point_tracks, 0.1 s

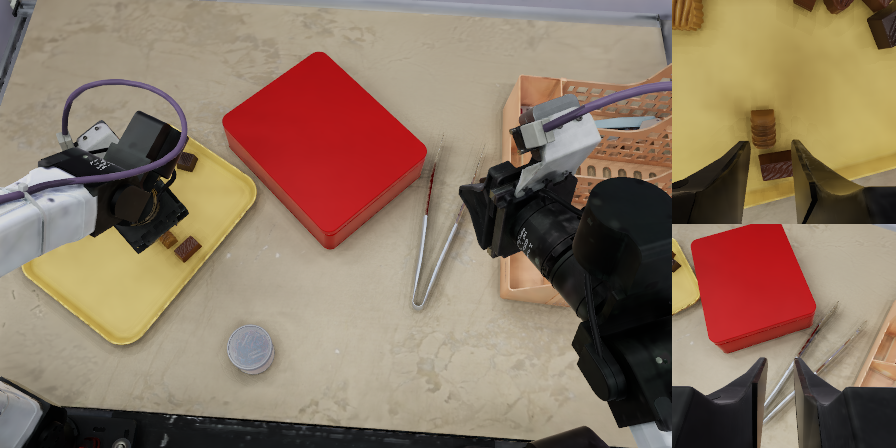R 148 -40 608, -39 -66 65, 92 -35 20, 18. L -249 1 822, -23 0 97, 75 -64 18, 32. Camera 808, 1 -39 -92
0: (550.3, 266.8, 0.530)
1: (462.2, 192.0, 0.604)
2: (493.7, 179.7, 0.612)
10: (153.2, 225.0, 0.705)
11: (174.2, 213.2, 0.827)
12: (144.6, 237.0, 0.817)

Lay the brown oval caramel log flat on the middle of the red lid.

0: (550.3, 266.7, 0.530)
1: (462.0, 192.0, 0.604)
2: (493.9, 179.6, 0.612)
10: (151.7, 227.5, 0.707)
11: (171.7, 216.4, 0.829)
12: (142.0, 239.7, 0.818)
